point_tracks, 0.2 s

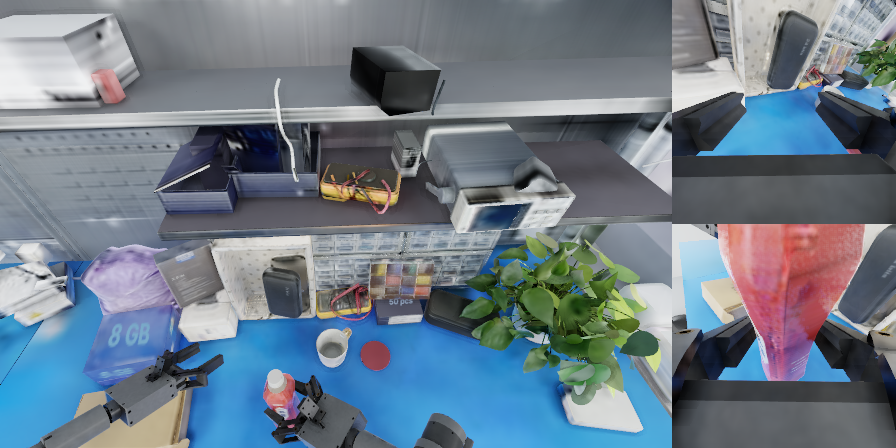R -121 384 705, -73 1 68, 55 -58 60, 60. L -305 310 772, 54 -19 82, 84 10 -53, 74. Base. Camera 932, -1 -72 -70
0: (318.9, 420.3, 0.624)
1: (268.8, 415.2, 0.681)
2: (292.6, 382.4, 0.730)
10: (160.3, 382.3, 0.674)
11: (222.3, 359.0, 0.747)
12: (197.8, 346.5, 0.797)
base: (0.000, 0.000, 0.000)

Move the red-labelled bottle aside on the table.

0: (318.8, 419.4, 0.624)
1: (274.8, 405.3, 0.694)
2: (286.3, 389.3, 0.717)
10: (160.3, 382.3, 0.674)
11: (222.3, 359.0, 0.747)
12: (197.7, 346.5, 0.797)
